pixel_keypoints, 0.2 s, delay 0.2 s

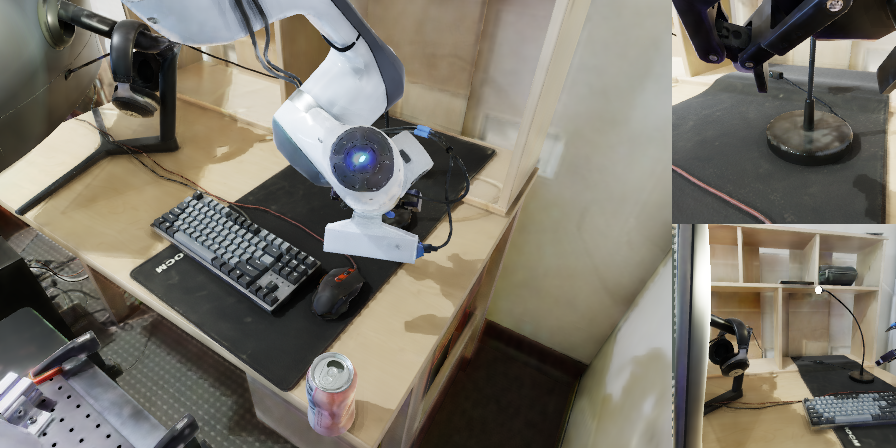R 76 -40 811, 14 9 99, 98 15 -15, 88. Camera 616, -1 -76 -65

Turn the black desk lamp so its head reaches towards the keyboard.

R543455509519463509577475505
